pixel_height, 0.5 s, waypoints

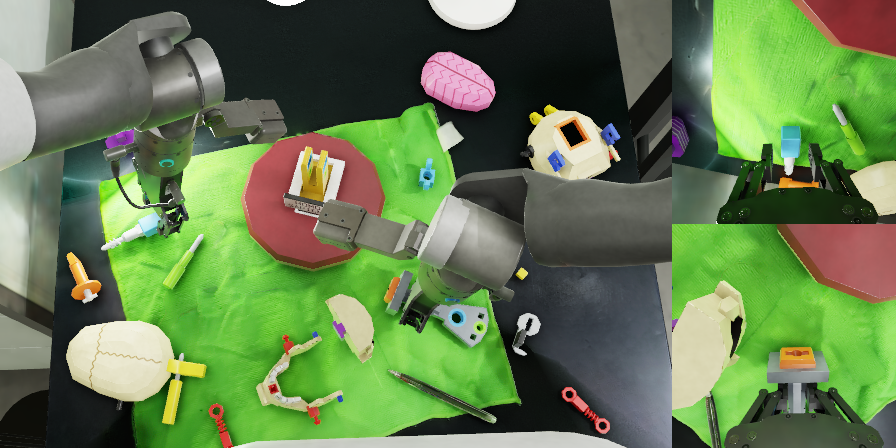R 91 876 189, -9 100 4, 39 0 92, 16. L -206 855 289, -24 96 -12, 47 1 -88, 34. Camera 891, 0 95 31, 100 0 0

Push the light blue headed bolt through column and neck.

R415300015500500500484 L158220016500500500499
